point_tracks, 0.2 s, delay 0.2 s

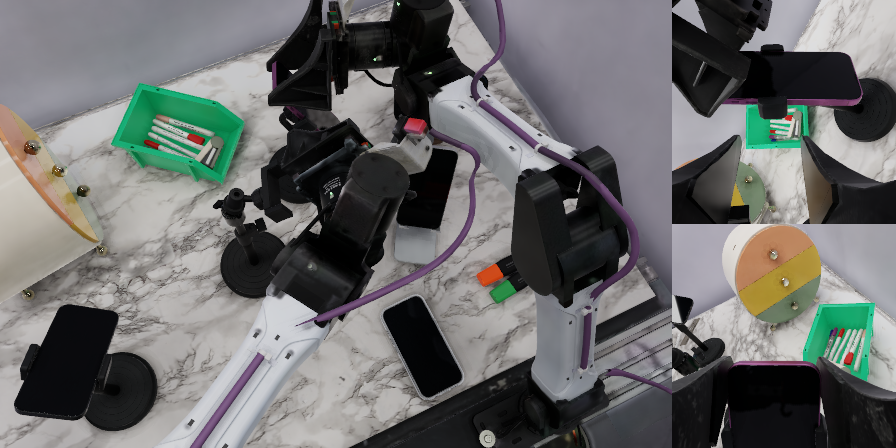R -77 -190 695, -99 9 -7, -12 -76 64, 71. L -32 -100 688, -14 -77 62, 59 44 68, 48. Camera 853, 1 -34 -94
0: (367.9, 70.3, 0.704)
1: (278.0, 98.4, 0.666)
2: (274.9, 57.6, 0.725)
10: (322.1, 217.8, 0.614)
11: (326.9, 160.1, 0.711)
12: (293.8, 131.3, 0.665)

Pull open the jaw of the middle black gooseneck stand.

0: (367.9, 70.4, 0.704)
1: (277.4, 89.0, 0.679)
2: (275.5, 66.2, 0.712)
10: (320.5, 213.9, 0.620)
11: (325.6, 158.1, 0.718)
12: (293.4, 129.2, 0.673)
